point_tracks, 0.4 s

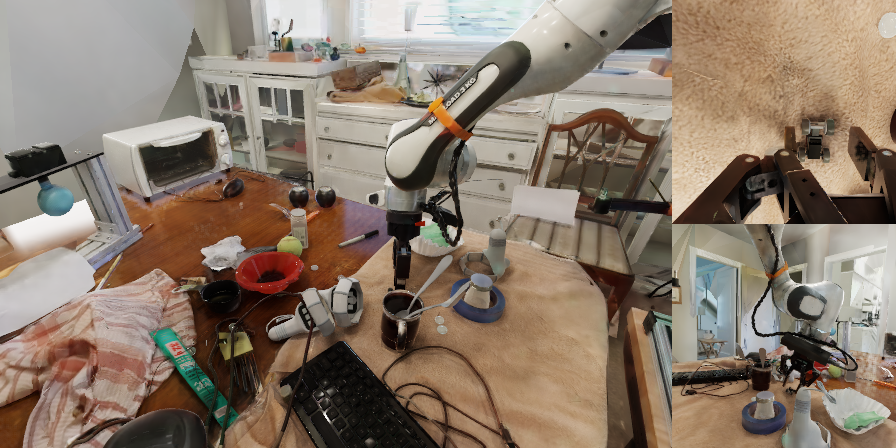R 138 135 742, -2 98 19, -12 19 -97, 40. Camera 528, -1 -86 -51
0: (402.3, 231.9, 0.719)
1: (398.4, 280.8, 0.771)
2: (400.1, 290.8, 0.712)

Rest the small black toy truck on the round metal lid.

0: (399.8, 234.4, 0.721)
1: (396.4, 285.8, 0.755)
2: (396.9, 289.3, 0.736)
